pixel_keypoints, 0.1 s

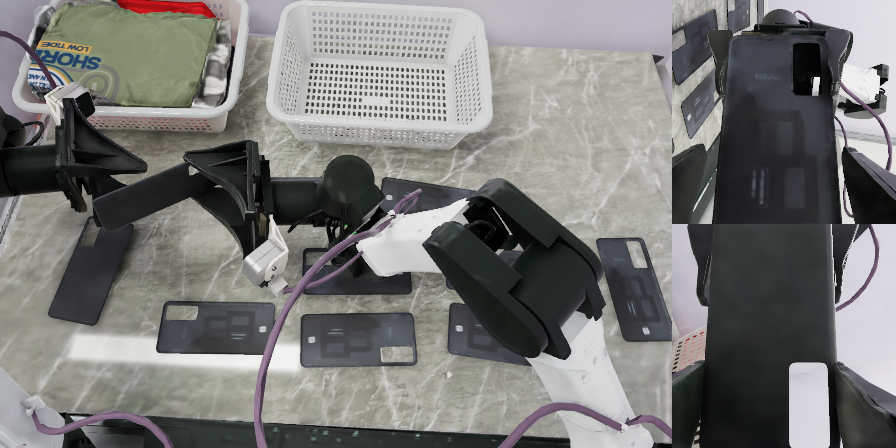R -171 -52 620, -98 4 -22, 17 -48 -86, 76. L -238 -51 609, 95 -14 28, 18 -49 -85, 85. Camera 702, 0 -46 -89

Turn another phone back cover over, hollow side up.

R459435500367464491362409510 L205453503307400499319474505
